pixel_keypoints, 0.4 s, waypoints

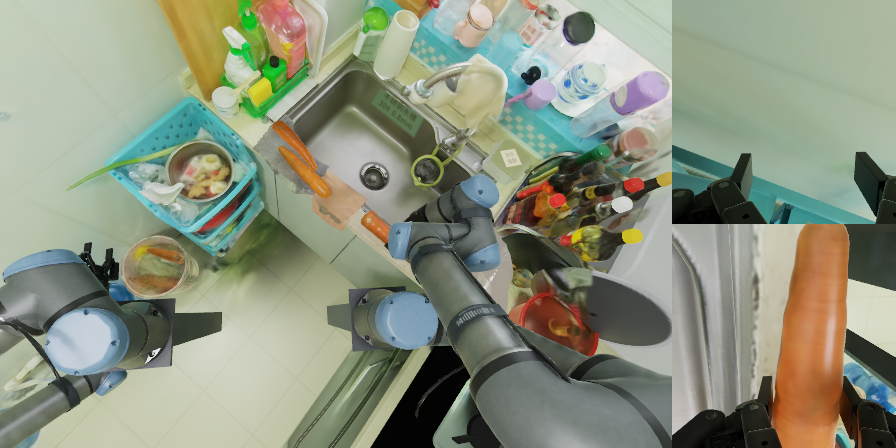R 160 47 927, -47 38 79, -49 63 -60, 44. L -753 74 1044, -13 -93 34, -22 -30 -93, 71. Camera 1748, 14 -25 -96

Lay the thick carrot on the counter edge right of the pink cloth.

R584501505557521492554530518 L261590500253530504276539496
